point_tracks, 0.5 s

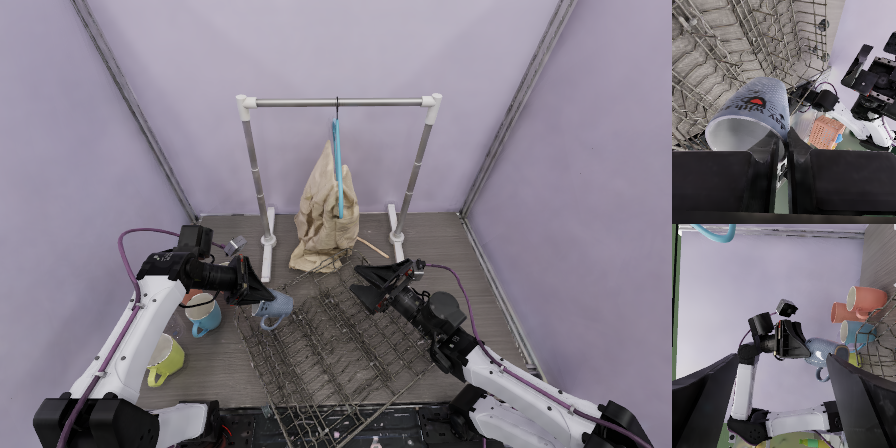R 54 127 642, -70 -59 41, -7 62 78, 89. L -165 172 659, 74 23 63, 62 -61 -50, 8. Camera 851, 0 -68 -73
0: (400.0, 315.9, 0.593)
1: (362.8, 266.8, 0.599)
2: (356.2, 288.7, 0.684)
10: (216.6, 292.1, 0.583)
11: (270.2, 292.8, 0.652)
12: (264.4, 298.5, 0.666)

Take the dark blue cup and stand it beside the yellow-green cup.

0: (407.4, 320.5, 0.611)
1: (368.4, 274.2, 0.631)
2: (364.6, 297.9, 0.709)
10: (196.6, 305.1, 0.561)
11: (245.4, 312.9, 0.647)
12: (239.4, 316.5, 0.653)
